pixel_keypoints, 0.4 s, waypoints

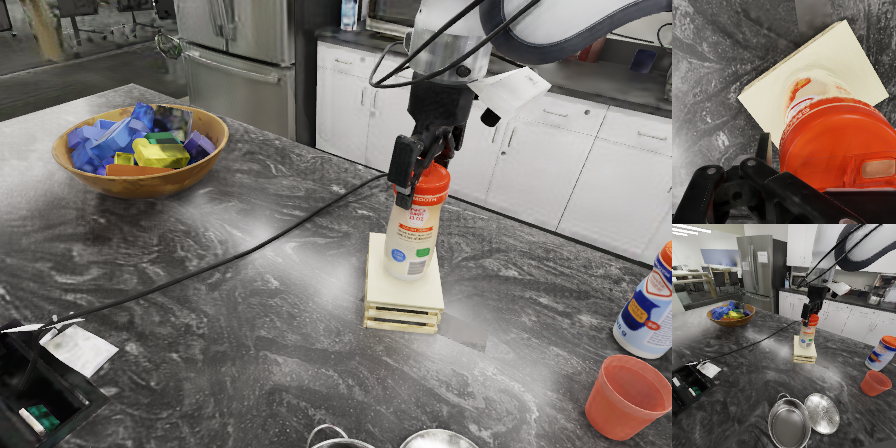R 118 -42 605, -6 80 59, -63 43 -64, 88. Camera 517, 5 -80 -59

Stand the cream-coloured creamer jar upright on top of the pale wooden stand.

R603306478605414484564459477
